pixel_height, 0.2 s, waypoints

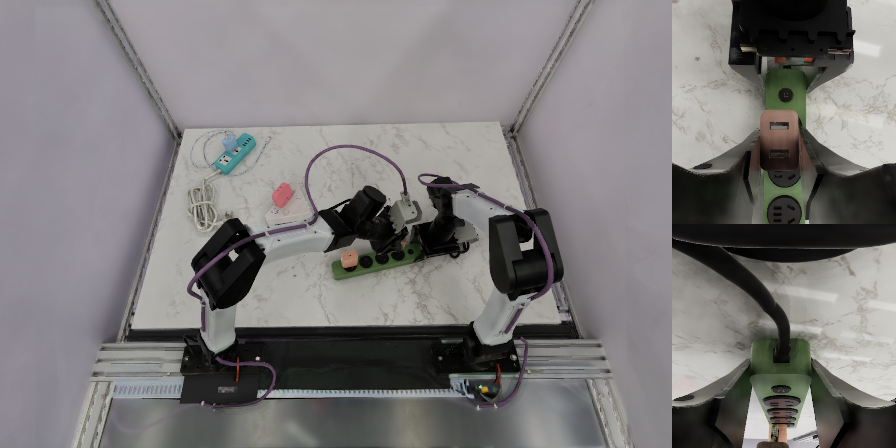R 198 927 451, -11 99 -3, 23 0 -97, 45. L 133 851 443, 79 59 18, 25 -3 -97, 27. Camera 949, -3 86 50, 100 3 0

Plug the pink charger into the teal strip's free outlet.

R419251022500500496490 L397241098500500500473
